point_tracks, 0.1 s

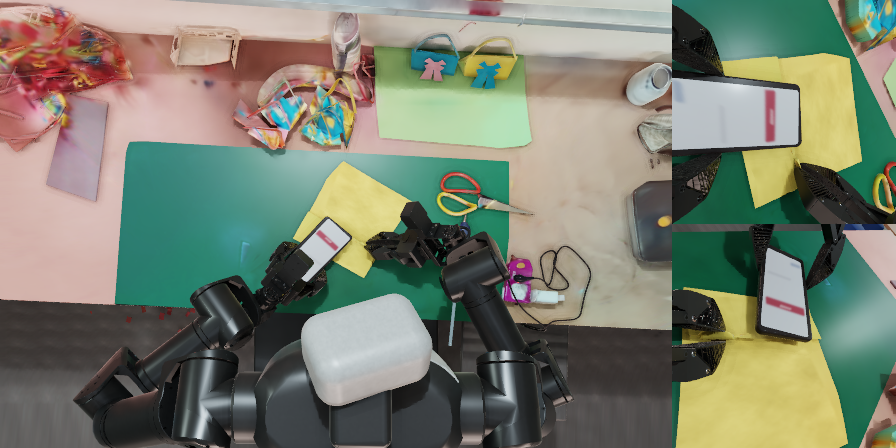R 80 52 1465, -71 1 70, 45 -76 47, 9. L -61 81 1457, 40 -37 84, 73 68 -5, 82. Camera 1486, 0 -6 -100
0: (408.9, 246.4, 1.381)
1: (366.6, 250.1, 1.458)
2: (371.7, 240.9, 1.471)
10: (287.2, 279.8, 1.356)
11: (325.9, 272.2, 1.455)
12: (295.1, 243.2, 1.460)

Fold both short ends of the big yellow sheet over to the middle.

0: (408.1, 253.9, 1.378)
1: (366.5, 250.3, 1.457)
2: (370.9, 244.4, 1.467)
10: (286.2, 287.3, 1.354)
11: (318.8, 272.6, 1.453)
12: (300.2, 255.4, 1.455)
